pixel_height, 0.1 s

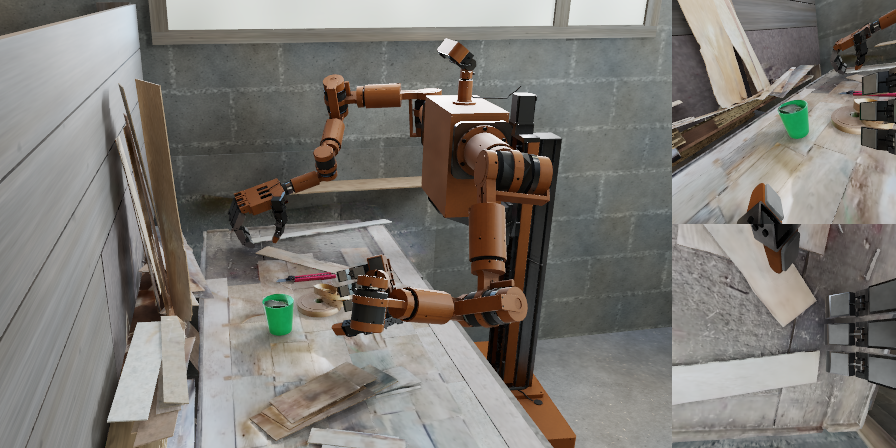R -232 796 2041, 35 93 11, 77 -21 -60, 63, tips -132 -47 136, -163 -118 130, -142 -148 127, -118 -174 116. L 6 741 1406, -93 35 -11, -21 -29 93, 121, tips -132 37 143, -216 178 107, -191 209 105, -161 232 94. Camera 851, 0 34 94, 100 0 0

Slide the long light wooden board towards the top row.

R270239054500498500499t500500500i500500499m500500500 L339313110500500500500t500500500i500500500m501499501r501500500
